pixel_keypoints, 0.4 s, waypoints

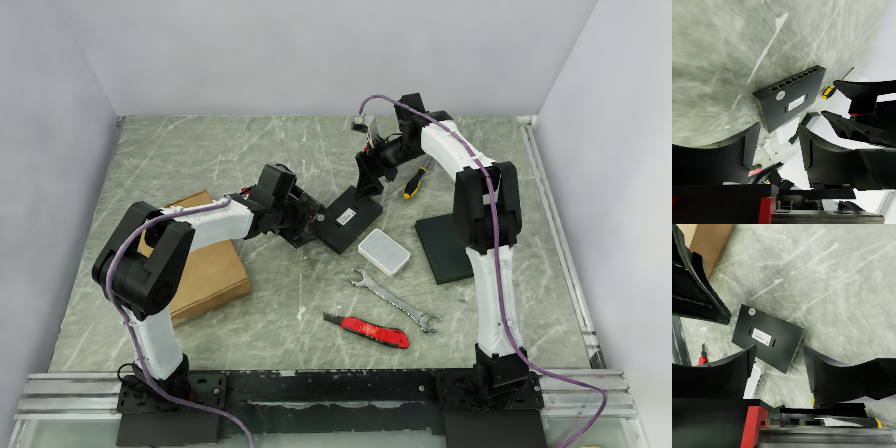R 62 -93 1091, -78 31 54, 31 -57 76, 75. L -42 -1 1047, 41 -1 91, 51 -83 -23, 62. Camera 958, 1 -52 -85

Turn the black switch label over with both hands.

R568424524521468524531439523 L455504518489482516473522515
